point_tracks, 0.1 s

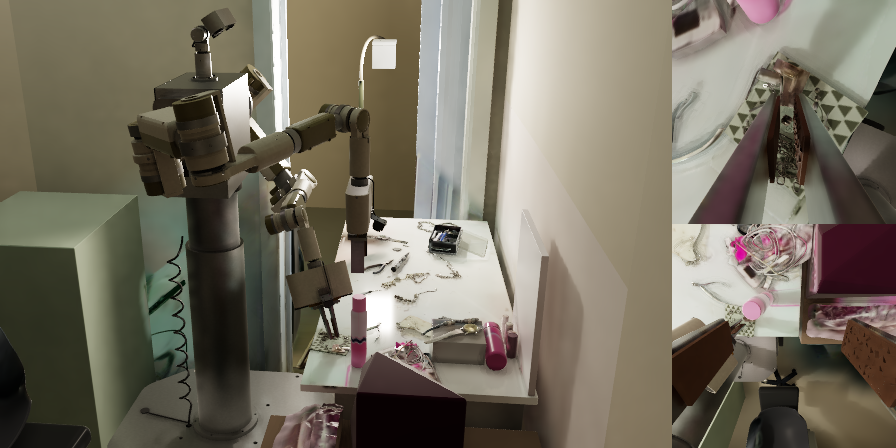R 50 74 1538, 1 94 34, -11 34 -93, 83. L -7 268 1762, 26 96 -5, -95 24 -21, 9. Camera 890, 0 -94 -34
0: (359.5, 205.4, 1.496)
1: (361.1, 249.5, 1.586)
2: (357.4, 268.2, 1.489)
10: (320.3, 285.9, 1.769)
11: (327.3, 334.8, 1.759)
12: (338.6, 331.6, 1.765)

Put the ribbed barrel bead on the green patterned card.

10: (320.2, 288.1, 1.770)
11: (327.8, 336.9, 1.761)
12: (338.2, 333.8, 1.766)
